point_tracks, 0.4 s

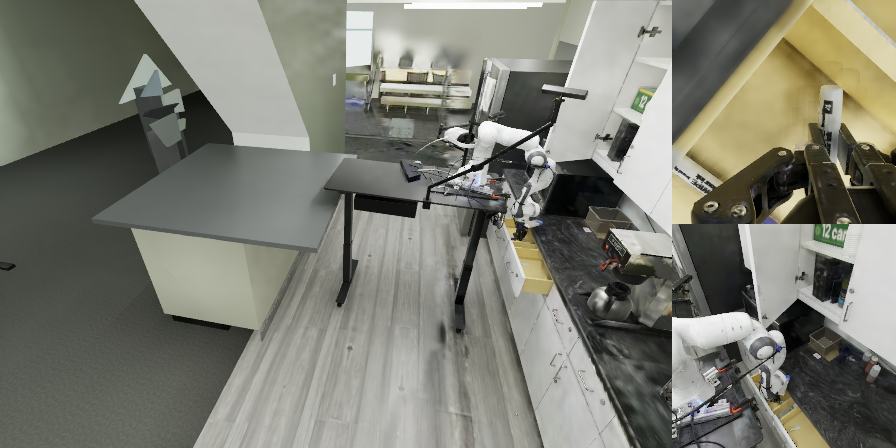R 1341 137 2493, 4 96 28, -88 17 -43, 15. Camera 1355, 0 -84 -54
0: (521.0, 227.0, 2.460)
1: (520.8, 242.2, 2.501)
2: (517.6, 243.1, 2.486)

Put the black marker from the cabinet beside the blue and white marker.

0: (520.7, 227.8, 2.461)
1: (519.8, 243.2, 2.499)
2: (518.1, 243.7, 2.490)
